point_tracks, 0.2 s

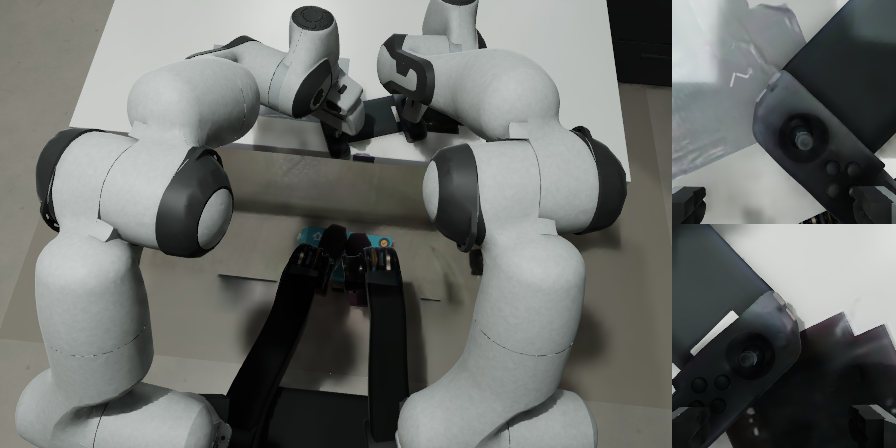R 195 -269 1139, -2 41 91, 49 -79 37, 78. L -38 -216 1111, 0 42 91, 86 47 -22, 78. Camera 981, 1 -40 -92
0: (437.4, 60.7, 1.029)
1: (416.5, 115.5, 1.120)
2: (435.9, 83.7, 1.157)
10: (316.3, 83.8, 1.002)
11: (338.1, 131.6, 1.100)
12: (298.6, 111.7, 1.121)

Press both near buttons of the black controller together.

0: (435.7, 63.8, 1.026)
1: (414.9, 117.9, 1.119)
2: (435.3, 85.8, 1.153)
10: (317.0, 87.2, 1.001)
11: (338.6, 133.6, 1.101)
12: (298.7, 113.7, 1.120)
